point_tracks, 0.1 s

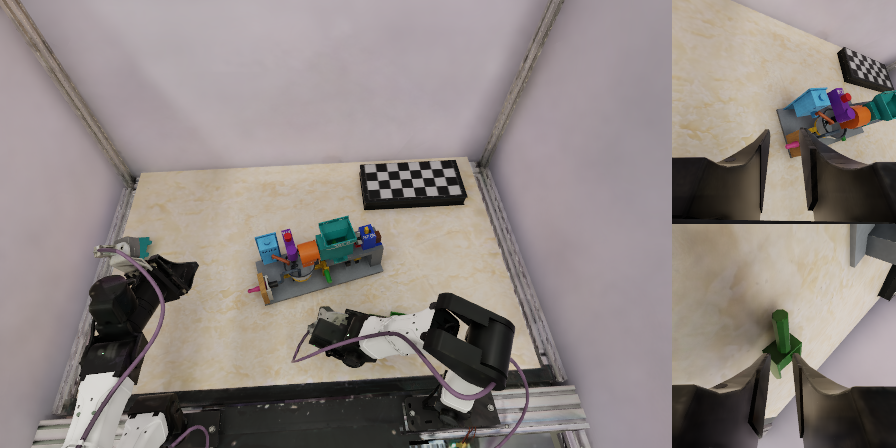R 110 249 975, 21 -13 97, 19 -97 -17, 25. L -327 93 846, 17 -64 75, 88 -25 -41, 32. Camera 983, 0 -56 -83
0: (374.5, 344.4, 0.858)
1: (378.3, 332.2, 0.978)
2: (382.0, 315.6, 0.971)
10: (156.8, 311.3, 0.756)
11: (194.0, 264.2, 0.836)
12: (176.6, 269.3, 0.857)

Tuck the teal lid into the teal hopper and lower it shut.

0: (373.3, 343.1, 0.852)
1: (377.0, 329.0, 0.972)
2: (380.9, 312.7, 0.963)
10: (156.8, 311.3, 0.756)
11: (194.0, 264.2, 0.835)
12: (176.6, 269.2, 0.857)
